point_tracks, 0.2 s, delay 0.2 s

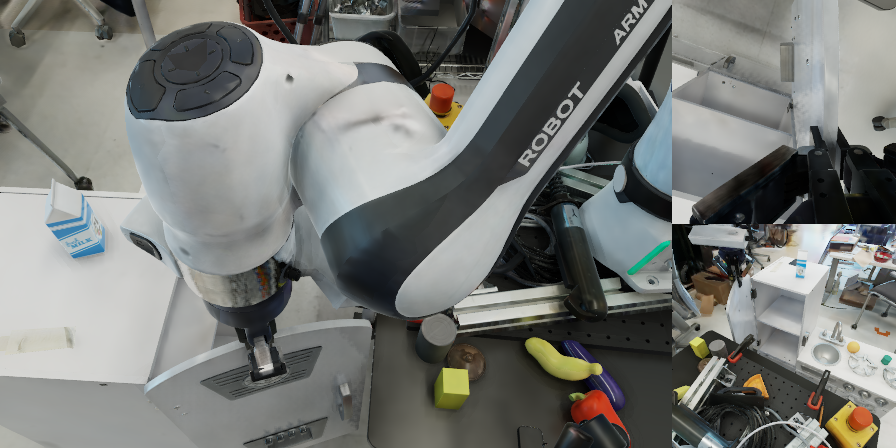R -76 123 528, -1 58 82, 29 78 -55, 10. Camera 543, 0 -58 -82
0: (246.7, 287.5, 0.430)
1: (258.9, 329.7, 0.537)
2: (265.2, 356.4, 0.520)

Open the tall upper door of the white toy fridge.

0: (253.4, 285.2, 0.432)
1: (261.7, 310.4, 0.549)
2: (277.2, 373.4, 0.510)
